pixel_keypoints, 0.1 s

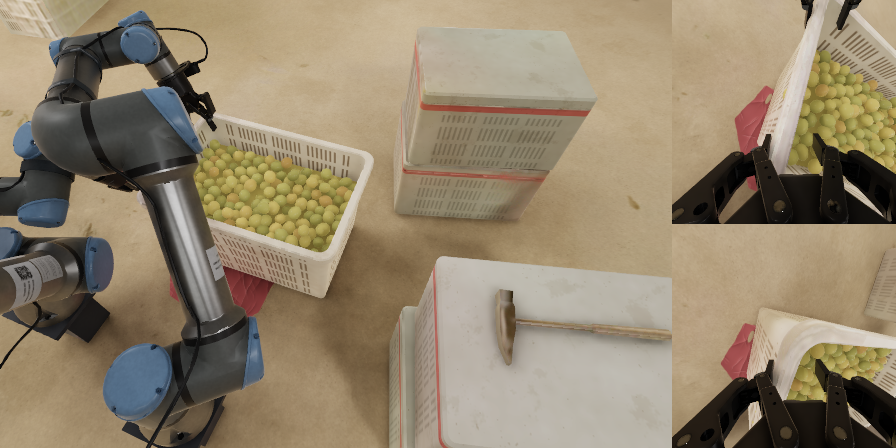R -377 -268 1157, 38 72 58, 92 -21 -34, 57. L -454 -97 1034, 38 20 90, 92 -21 -34, 56. Camera 1073, 0 -57 -82

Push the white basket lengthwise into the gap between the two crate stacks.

R347303497362365496382354498 L284421499335438500315448498
